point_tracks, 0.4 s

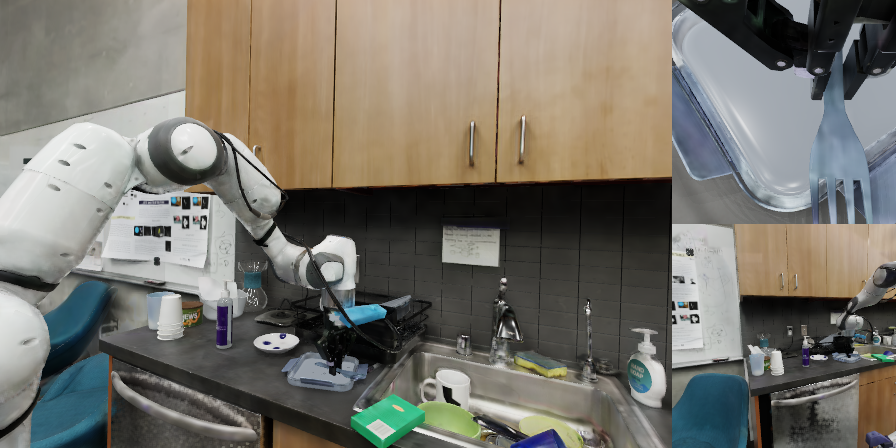R -2 376 845, -4 100 0, 72 3 70, 16. Camera 400, 2 -100 -1
0: (337.2, 322.6, 0.846)
1: (330.4, 370.7, 0.833)
2: (340.2, 366.9, 0.858)

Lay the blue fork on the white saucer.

0: (336.6, 318.8, 0.841)
1: (332.7, 366.2, 0.835)
2: (338.2, 363.9, 0.849)
